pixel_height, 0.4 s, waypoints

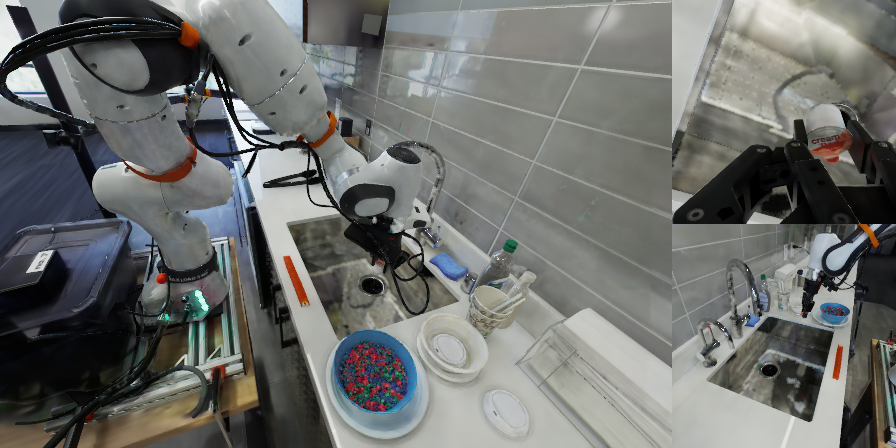R 158 517 562, 5 99 15, -75 -6 66, 35. Camera 634, 4 57 82, 100 -7 0

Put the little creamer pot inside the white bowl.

R436303121506531483499
